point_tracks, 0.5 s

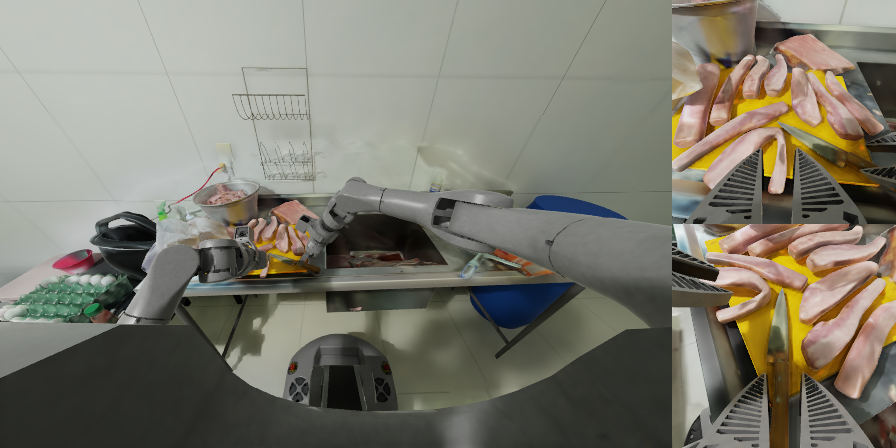R -137 147 775, -47 60 65, 37 -53 76, 41. L -285 134 715, -13 18 97, 99 -9 15, 40. Base. Camera 607, 1 -82 -57
0: (314.4, 244.3, 0.697)
1: (299.0, 264.8, 0.752)
2: (306.6, 254.7, 0.798)
10: (251.5, 259.1, 0.598)
11: (269.3, 258.2, 0.720)
12: (253.0, 260.1, 0.711)
base: (0.000, 0.000, 0.000)

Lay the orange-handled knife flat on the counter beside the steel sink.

0: (312.9, 246.6, 0.705)
1: (300.4, 263.3, 0.775)
2: (302.9, 260.1, 0.790)
10: (251.4, 259.1, 0.598)
11: (269.4, 258.2, 0.720)
12: (252.9, 260.1, 0.711)
